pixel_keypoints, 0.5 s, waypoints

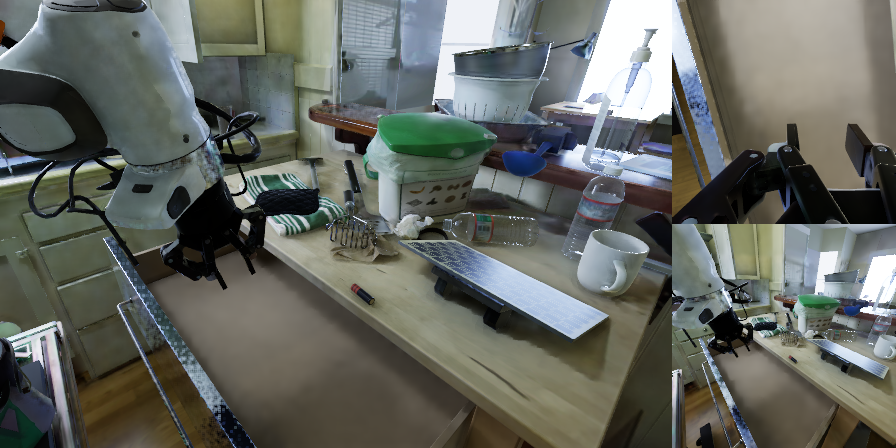R -147 72 503, 12 73 68, 84 -44 32, 40. Camera 389, 2 -89 -46

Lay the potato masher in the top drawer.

R424387879431476825458461798
